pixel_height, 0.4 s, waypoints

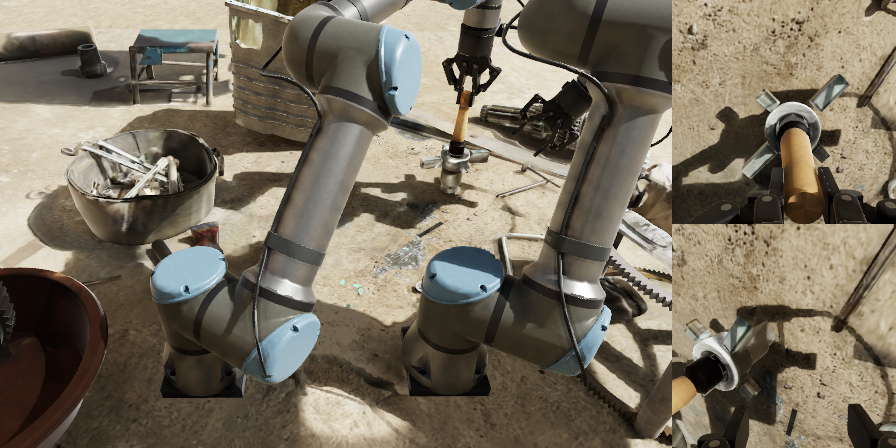R 467 594 1079, -59 81 3, 67 51 -54, 68. L 317 507 1132, 0 100 -1, 87 -1 -49, 25. Camera 764, 1 62 79, 100 -1 0

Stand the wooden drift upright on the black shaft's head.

R526143170500499500499 L465103247500500500533
